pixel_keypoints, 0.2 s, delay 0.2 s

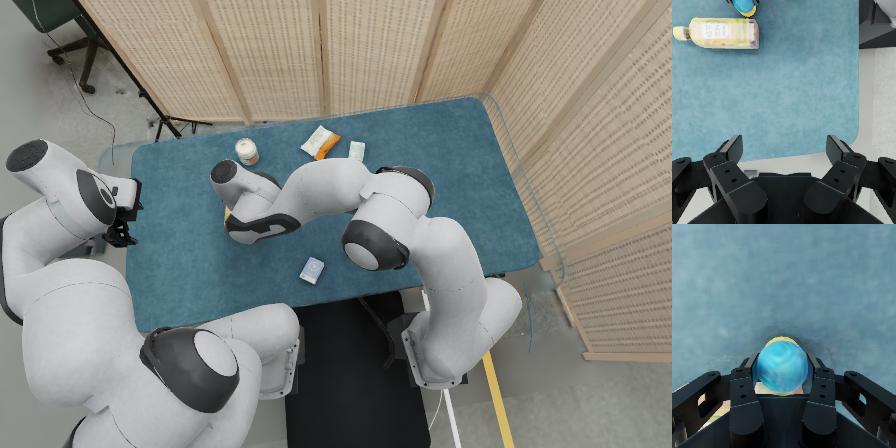R -271 -11 1137, 1 36 93, 5 93 -36, 46. L -506 1 866, 0 35 94, 5 94 -35, 85. Camera 1114, 0 -35 -94

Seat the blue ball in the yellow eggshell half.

R411476512420482512420513510 L272473500298530500305472500
